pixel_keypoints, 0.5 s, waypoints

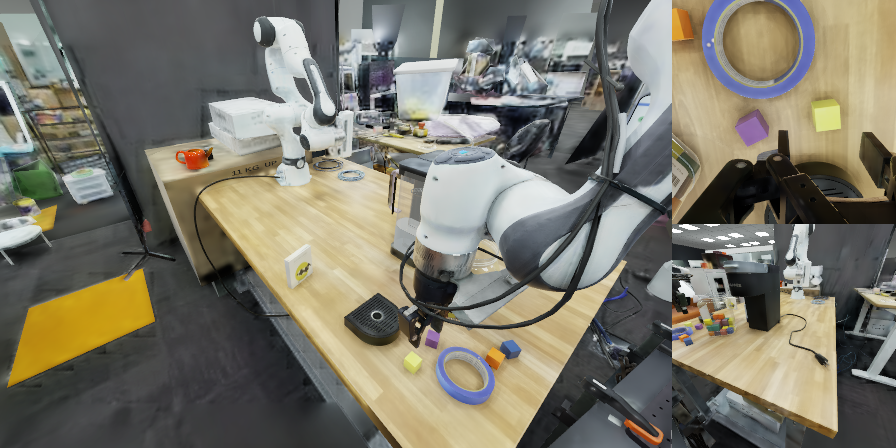R 171 209 515, 2 87 49, -85 28 -45, 56. Camera 543, -2 -86 -51

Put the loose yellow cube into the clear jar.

R586636555590680559565716544
